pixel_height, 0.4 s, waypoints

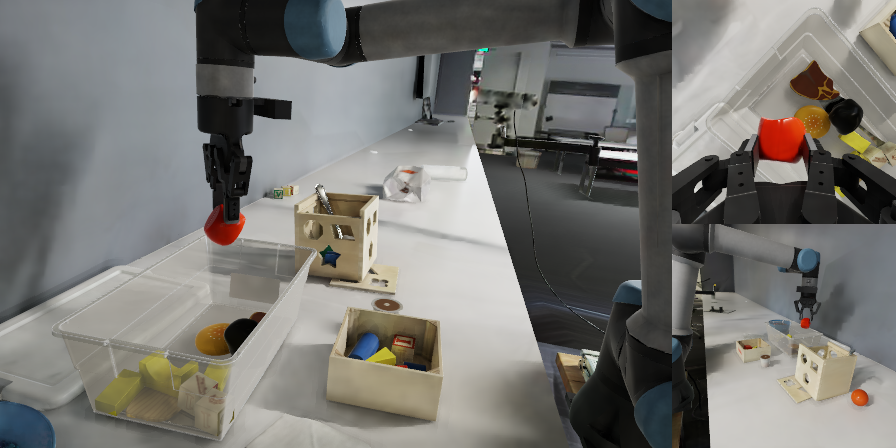R -148 174 623, 0 100 0, 55 0 -84, 37. Camera 361, 2 29 96, 100 -7 0

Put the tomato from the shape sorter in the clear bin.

R228248125501500499463
